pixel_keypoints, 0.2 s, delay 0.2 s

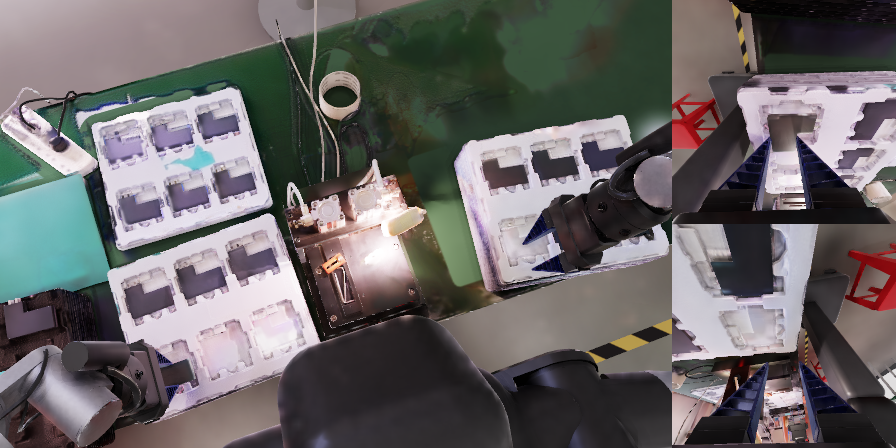R 340 53 940, -34 40 85, 22 91 -34, 46. L -283 259 931, 12 21 97, -35 -91 24, 38. Camera 1085, 0 -26 -97

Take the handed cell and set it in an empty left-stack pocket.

R778491510720504511732552515 L302733500332709498338744502
